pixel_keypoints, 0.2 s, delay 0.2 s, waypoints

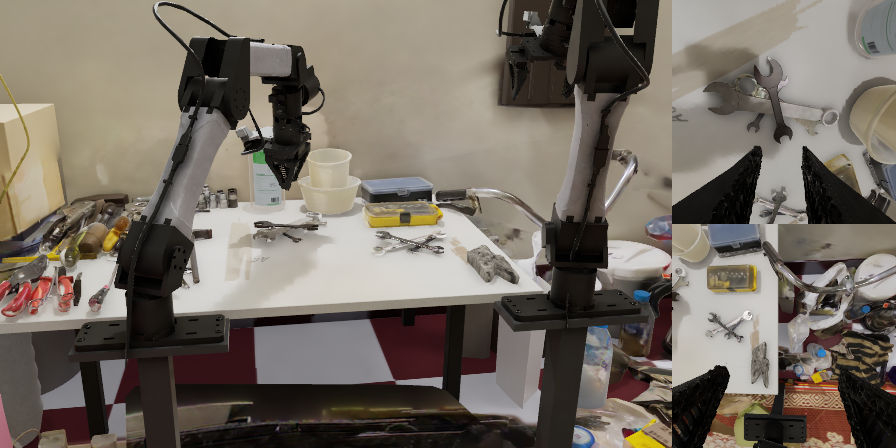R 365 -236 1163, -8 72 69, 99 -1 12, 94. L -97 -90 1330, -2 86 51, 33 -48 82, 37. Camera 456, 0 -95 -32

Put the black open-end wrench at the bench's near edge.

L460368513462443509455459503
